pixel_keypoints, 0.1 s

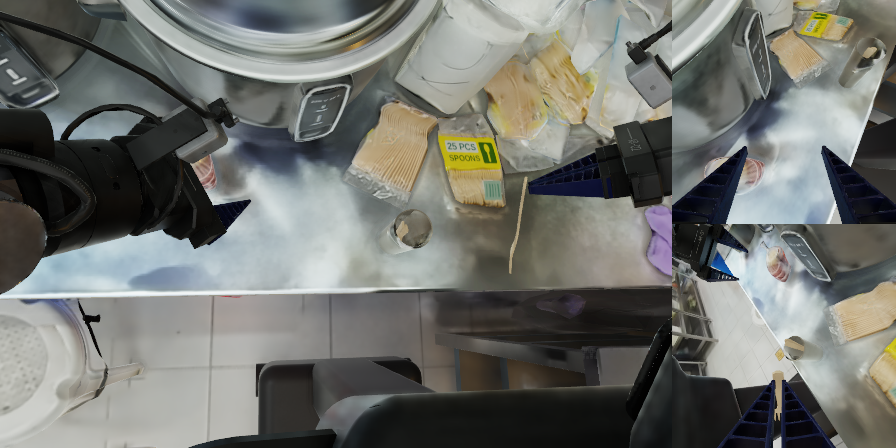R 229 -44 514, -86 14 49, 36 -51 78, 9. L -127 -59 534, 50 -21 84, 49 87 -8, 77. Camera 722, 15 -19 -97

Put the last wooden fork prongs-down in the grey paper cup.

R811411462681451457679431439 L306447500414481500373371500
